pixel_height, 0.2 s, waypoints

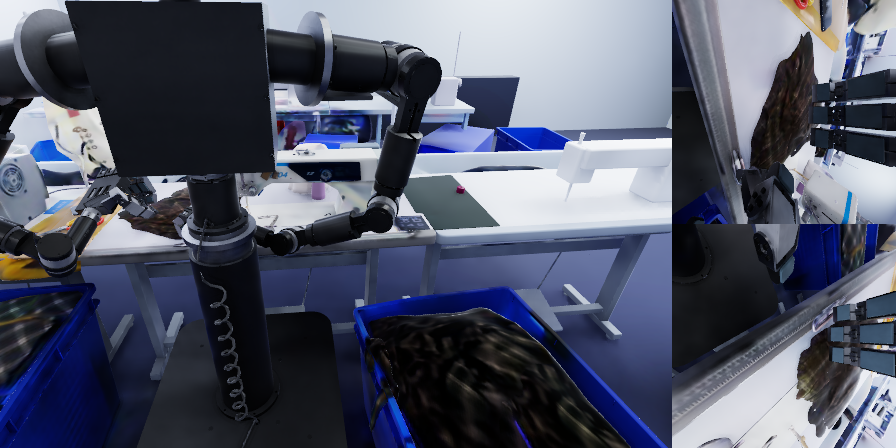R -401 619 929, -4 98 21, 42 20 -88, 86, tips -110 -52 139, -140 -148 130, -114 -168 136, -88 -186 128. L -559 501 989, 40 85 35, -52 -11 85, 48, tips -110 61 134, -113 118 134, -87 136 133, -66 157 126. Camera 621, 0 49 87, 100 0 0

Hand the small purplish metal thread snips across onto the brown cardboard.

R205251002500500500499t500500500i500500500m500500500r500500500 L152207120500500500499t500500500i500500500m500500500r500500500
